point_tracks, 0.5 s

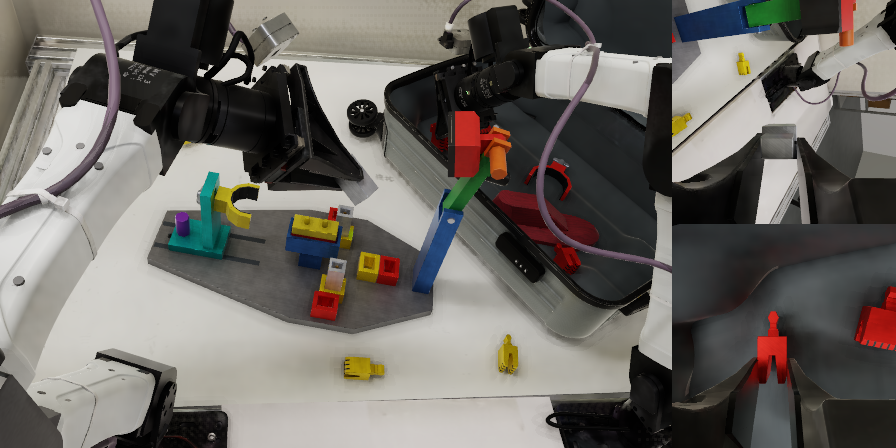R 185 -160 1012, -34 3 94, 91 -23 34, 20. L 6 -52 597, 80 9 60, 59 -36 -73, 22. Camera 710, 13 -64 -76
0: (486.2, 114.9, 0.899)
1: (435.3, 131.1, 1.005)
2: (455.4, 127.0, 1.019)
10: (233.8, 151.6, 0.525)
11: (355.0, 162.2, 0.582)
12: (330.0, 180.1, 0.612)

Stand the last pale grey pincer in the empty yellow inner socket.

0: (485.1, 116.1, 0.900)
1: (438.1, 131.8, 1.008)
2: (448.2, 129.9, 1.016)
10: (233.7, 151.8, 0.525)
11: (348.1, 167.4, 0.590)
12: (336.2, 175.9, 0.604)
